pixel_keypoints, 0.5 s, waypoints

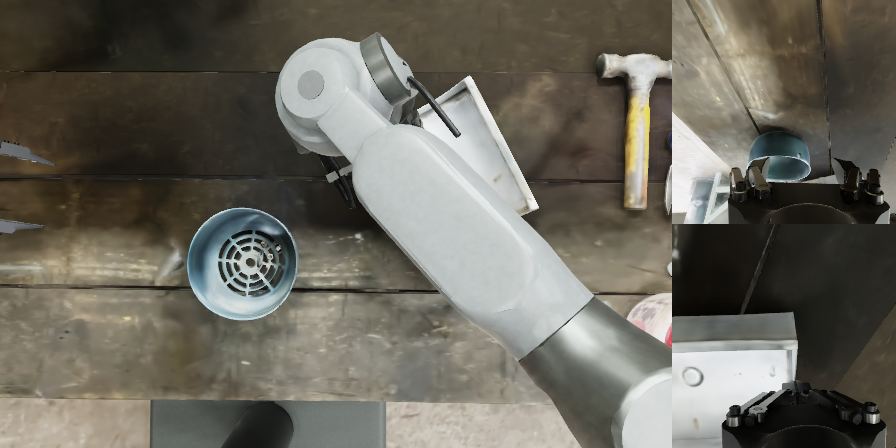R 100 -144 774, 34 -12 93, -43 -90 5, 2. L -332 -33 664, 74 16 65, 18 -98 4, 71. Camera 804, -4 -4 -100

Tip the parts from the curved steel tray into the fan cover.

R555327502586361500570314502 L109421500215400500199512500
